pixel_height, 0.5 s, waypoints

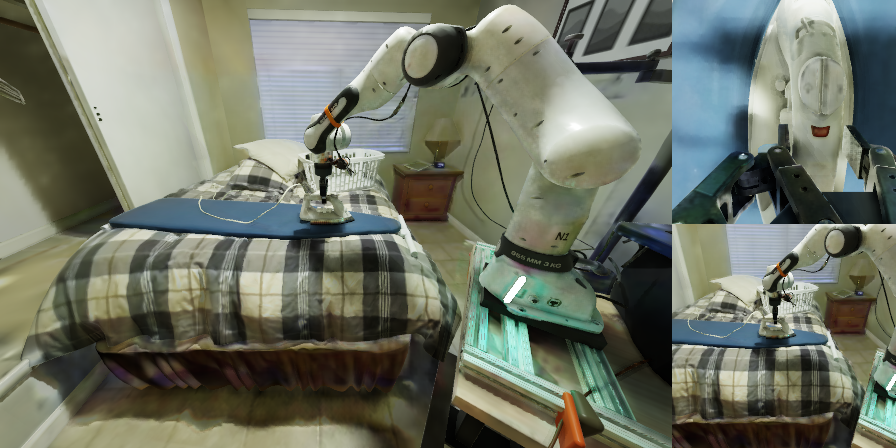R -51 346 915, 2 100 -1, -1 -1 -100, 44. Camera 571, 0 46 89, 100 0 0

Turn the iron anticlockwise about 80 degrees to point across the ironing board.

R323200222501500502456
